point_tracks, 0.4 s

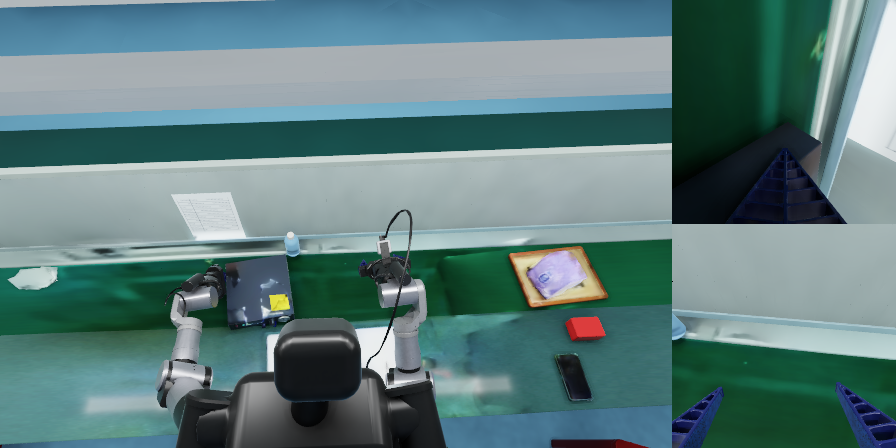R 147 118 1383, -15 -32 94, 98 -17 9, 103. L -422 193 1541, 2 -15 99, -12 -98 -15, 0. Camera 1429, 0 -56 -83
0: (388.5, 273.7, 1.270)
1: (361.5, 261.8, 1.377)
2: (396.7, 255.4, 1.389)
10: (215.2, 284.3, 1.423)
11: (224.6, 272.3, 1.540)
12: (225.4, 277.3, 1.543)

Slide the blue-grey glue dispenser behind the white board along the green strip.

10: (216.8, 282.9, 1.423)
11: (226.6, 270.6, 1.540)
12: (227.4, 275.6, 1.543)
